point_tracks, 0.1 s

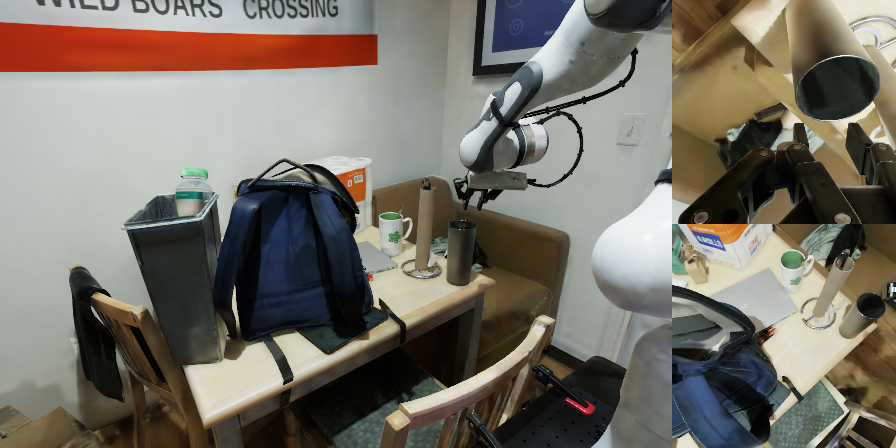R 394 -52 1045, 4 70 71, -99 -5 10, 36. Camera 588, -4 -94 -35
0: (483.0, 172.6, 0.959)
1: (482.5, 206.3, 1.042)
2: (462.5, 205.4, 1.048)

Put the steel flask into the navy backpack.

0: (487.5, 183.6, 0.959)
1: (486.8, 214.7, 1.045)
2: (467.1, 215.1, 1.048)
